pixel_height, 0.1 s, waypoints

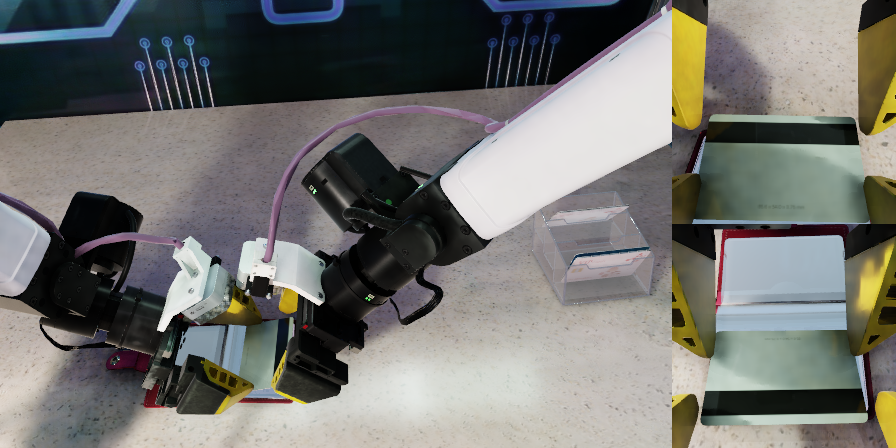R -66 460 347, -65 76 0, 0 0 100, 92. L -109 473 346, 87 49 0, 1 -2 -100, 85. Camera 495, -2 66 75, 100 4 0

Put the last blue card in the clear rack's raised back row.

R288344032499499498499 L246351023500501500496
